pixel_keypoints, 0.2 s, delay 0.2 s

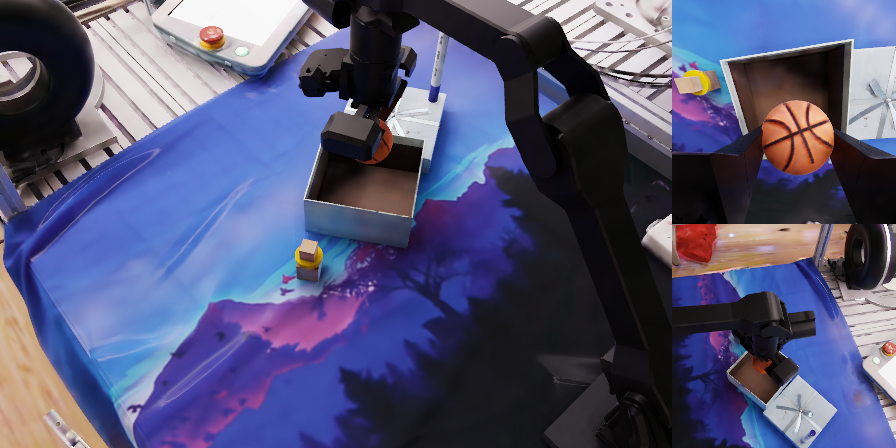R 43 -109 812, -1 60 80, 36 -74 56, 50. Camera 711, 1 -60 -80

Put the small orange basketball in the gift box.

R537277513524410514540359510
